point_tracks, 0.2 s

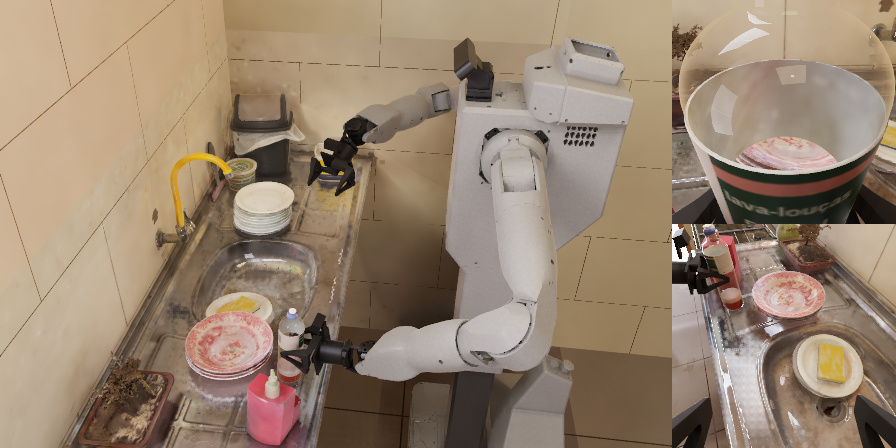R -35 -106 1929, -47 80 -38, -86 -33 39, 88. L -115 300 1665, -94 -9 32, 31 -56 77, 60. Base. Head 0 44. Camera 1315, 0 -83 -56
0: (343.2, 155.0, 1.974)
1: (340.1, 192.7, 1.908)
2: (307.7, 181.2, 1.950)
10: (335.3, 352.7, 1.627)
11: (295.3, 334.4, 1.696)
12: (283.5, 357.0, 1.635)
base: (0.000, 0.000, 0.000)
head: (0.000, 0.772)

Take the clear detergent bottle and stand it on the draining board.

0: (343.2, 154.9, 1.974)
1: (340.3, 192.7, 1.908)
2: (307.5, 181.1, 1.950)
10: (335.3, 354.3, 1.630)
11: (292.4, 341.5, 1.683)
12: (286.6, 352.7, 1.653)
